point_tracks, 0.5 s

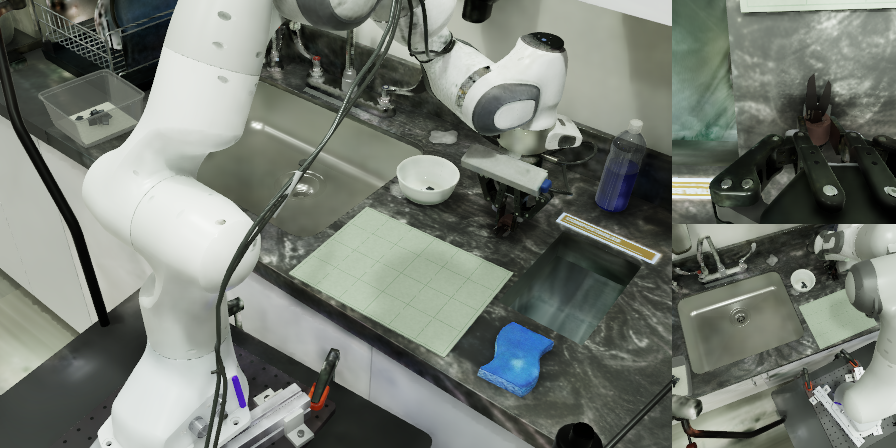R 308 -6 1297, -1 78 63, -78 -40 48, 27. Camera 830, 1 -78 -63
0: (518.7, 165.7, 1.221)
1: (519.3, 226.2, 1.286)
2: (495.7, 215.6, 1.309)

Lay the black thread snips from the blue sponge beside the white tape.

0: (518.8, 166.1, 1.223)
1: (513.6, 224.0, 1.293)
2: (501.5, 218.4, 1.305)
